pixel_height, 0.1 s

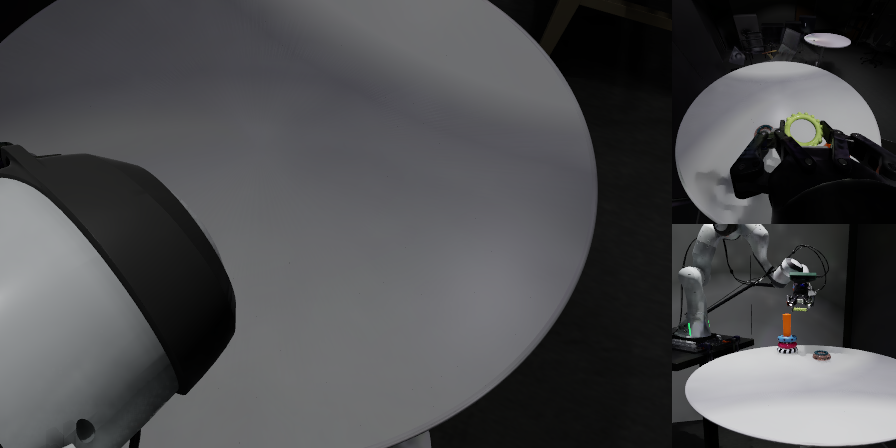R -276 719 575, 59 55 59, 70 0 -71, 65. Camera 938, -1 81 58, 100 1 0

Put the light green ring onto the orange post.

R085235218498501502460
